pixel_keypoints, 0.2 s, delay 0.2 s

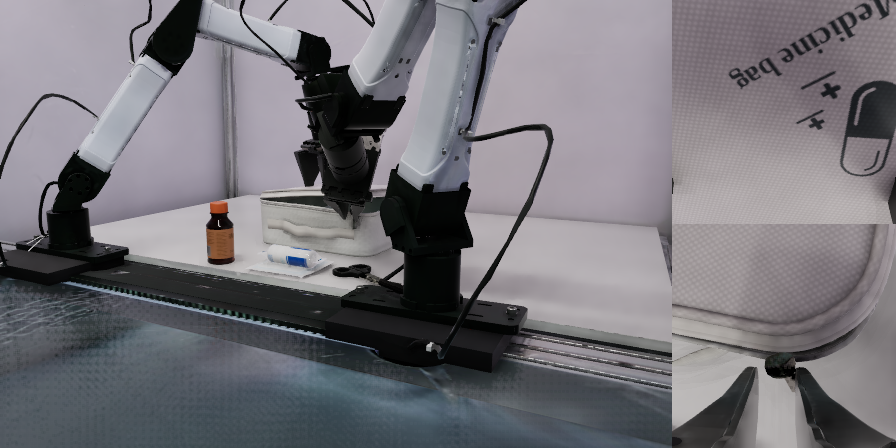R 27 -25 909, 17 35 92, 95 19 -25, 11. L -29 -77 1073, 21 94 28, 43 17 -89, 85. Camera 237, 0 -98 -19

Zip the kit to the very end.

R519431494509476493524478500 L470362502492459497470448502
